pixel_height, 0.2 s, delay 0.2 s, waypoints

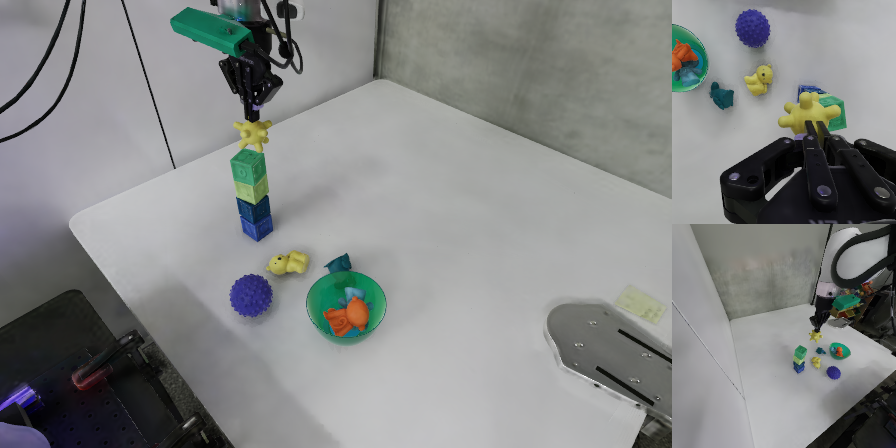R -148 375 684, -8 100 -3, -80 -5 59, 8. Camera 722, 1 69 73, 100 -1 0

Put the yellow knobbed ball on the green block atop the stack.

R245106342499506493492
